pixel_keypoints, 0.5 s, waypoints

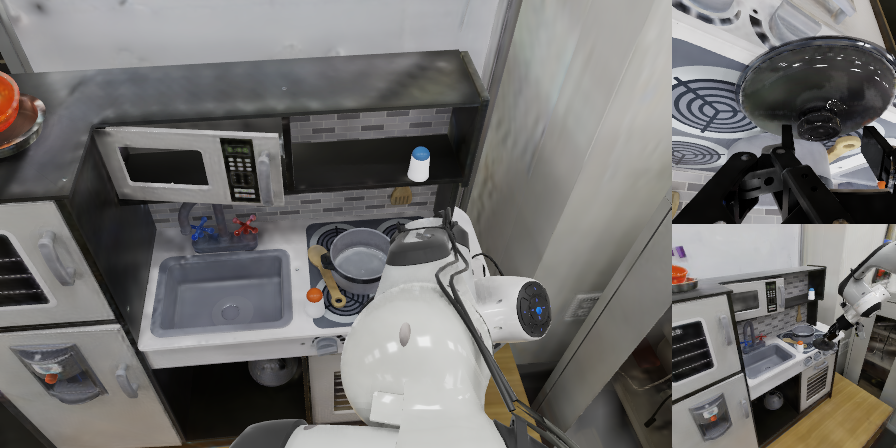R 96 152 967, -42 15 90, -78 44 -44, 54. Camera 858, 0 -67 -74

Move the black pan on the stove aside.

R593630506573614507539648506
